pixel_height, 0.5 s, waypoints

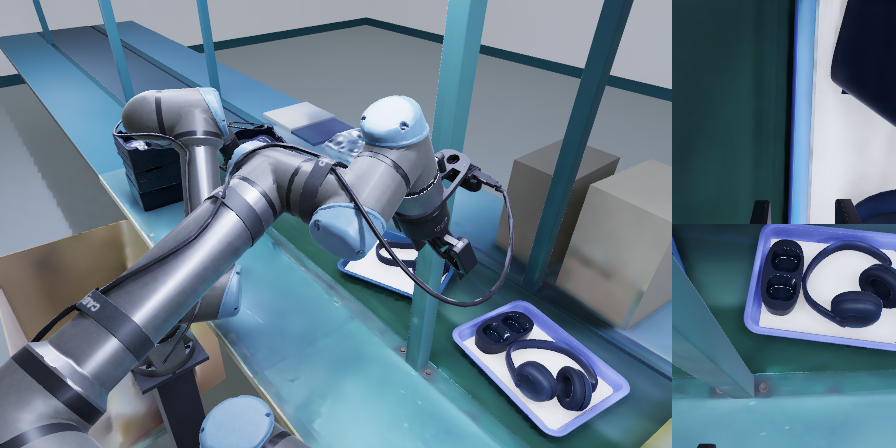R 173 485 604, 37 89 28, 60 0 -80, 88. L -340 828 1553, 28 93 25, 69 -37 62, 34. Camera 905, 0 56 83, 100 0 0

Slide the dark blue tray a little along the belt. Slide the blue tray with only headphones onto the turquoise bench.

L259176149495497503501
